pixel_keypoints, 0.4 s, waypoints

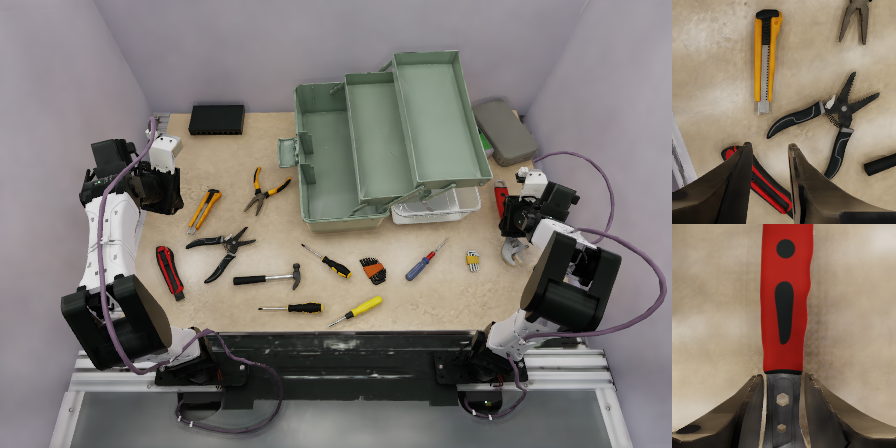R 444 -2 1050, 0 -25 97, 100 1 0, 28. L -368 -53 928, 16 -16 97, 97 23 -12, 28. Camera 972, 0 -48 -88

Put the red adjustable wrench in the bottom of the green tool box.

R720494355691466368699468368 L306475500350470499328462500
